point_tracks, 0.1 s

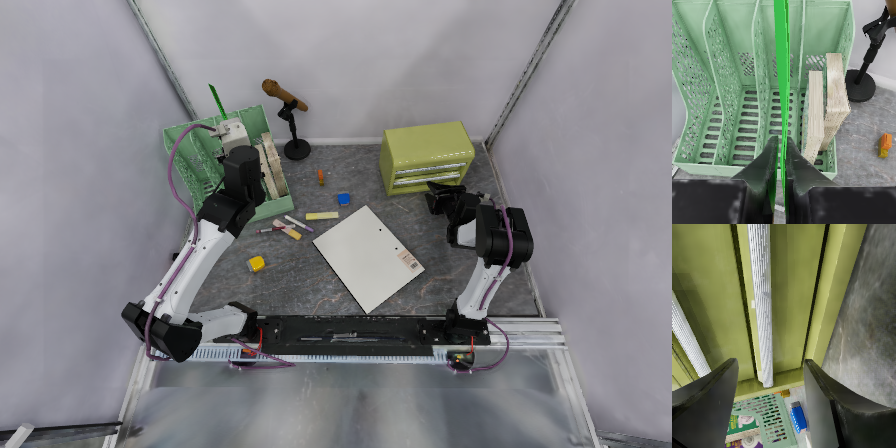R 330 -121 1060, -12 -70 71, 6 70 71, 49. L -242 -163 775, -37 -68 63, 92 -34 18, 3. Camera 948, -3 -49 -87
0: (443.4, 212.4, 0.975)
1: (432.3, 181.3, 1.035)
2: (429.2, 196.9, 1.084)
10: (250.1, 188.7, 0.700)
11: (245.2, 158.6, 0.777)
12: (236.5, 161.2, 0.773)

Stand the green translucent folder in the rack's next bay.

0: (443.4, 212.6, 0.975)
1: (432.3, 181.4, 1.036)
2: (429.2, 197.2, 1.085)
10: (251.4, 183.0, 0.718)
11: (246.6, 157.7, 0.802)
12: (239.2, 160.1, 0.799)
